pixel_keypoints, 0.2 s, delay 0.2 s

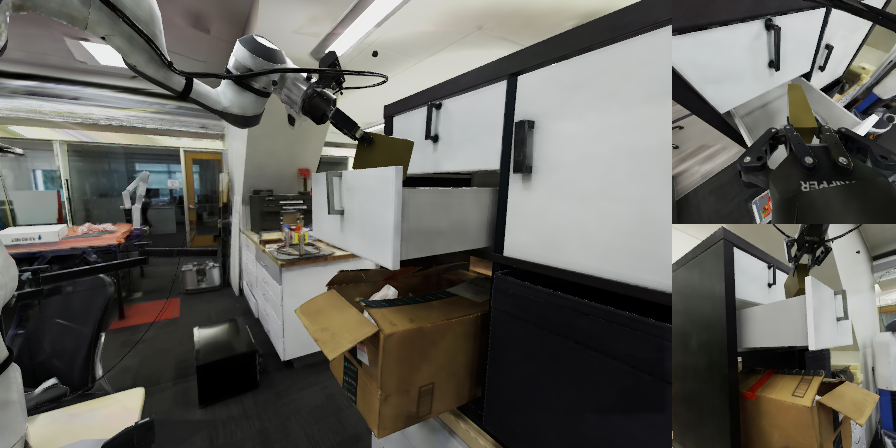R 73 -189 641, 80 60 -5, -16 13 -98, 38. Camera 533, 0 -99 -14

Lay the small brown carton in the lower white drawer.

R512375502553422499554420509
